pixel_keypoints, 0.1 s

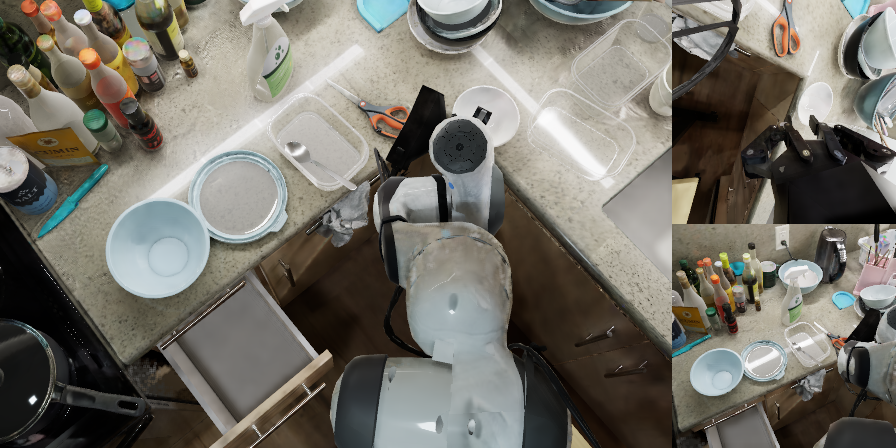R 234 -138 1214, 21 -11 97, 43 -88 -19, 38. Camera 1258, 0 -28 -96

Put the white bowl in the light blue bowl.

R632378505628397504642358505
